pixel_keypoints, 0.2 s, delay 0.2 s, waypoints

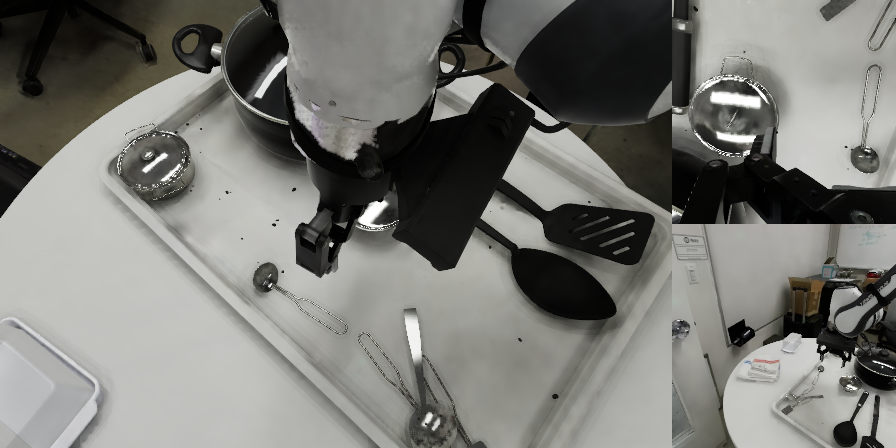R 15 6 454, 1 45 89, -53 76 -38, 88. Camera 536, -1 -46 -89

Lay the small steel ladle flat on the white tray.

R522400501546443502488569498
